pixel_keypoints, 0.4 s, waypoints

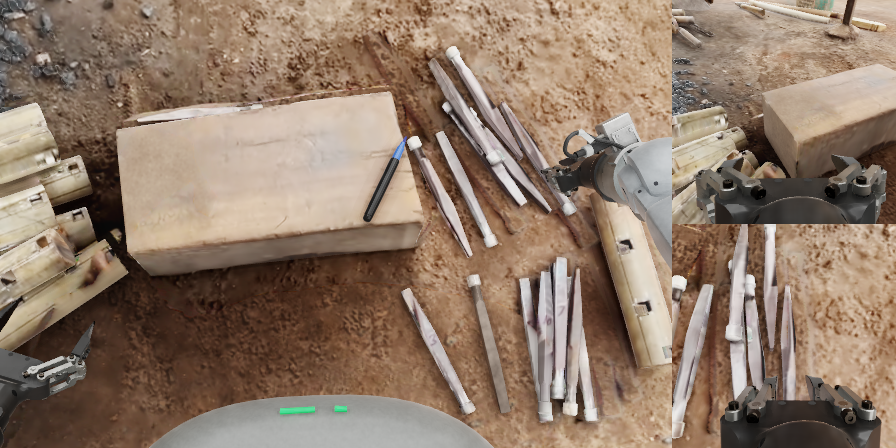R 336 -87 1291, -20 -11 97, 89 -45 13, 31. L -343 110 1019, 23 -60 77, 96 27 -8, 97. Camera 1258, 0 -28 -96

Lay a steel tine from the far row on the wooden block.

R743420522692426520722404521
